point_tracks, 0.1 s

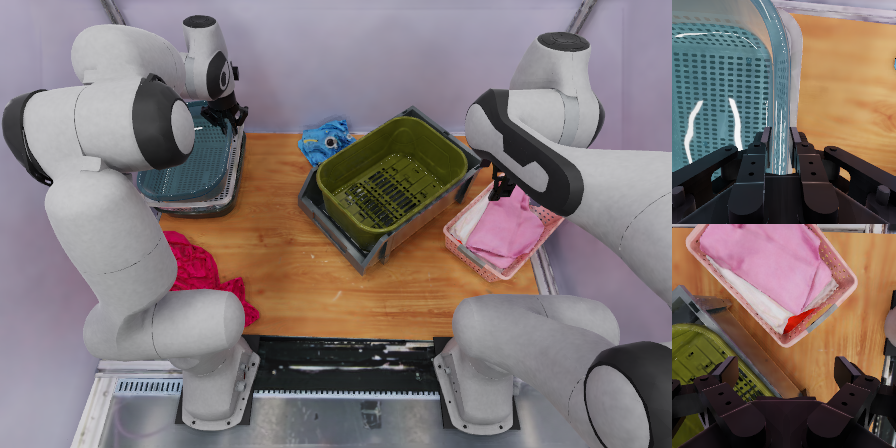R 337 -95 804, 4 51 86, 0 86 -51, 85. L -311 -277 1071, -5 49 87, 100 -3 8, 16. Camera 953, -1 -50 -86
0: (509.2, 142.6, 0.701)
1: (484.1, 162.3, 0.830)
2: (494.2, 200.5, 0.777)
10: (220.9, 97.4, 0.966)
11: (236.2, 129.7, 1.072)
12: (223.7, 129.8, 1.070)

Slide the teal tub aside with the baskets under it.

10: (217.1, 100.9, 0.982)
11: (229.5, 133.1, 1.085)
12: (222.6, 133.1, 1.084)
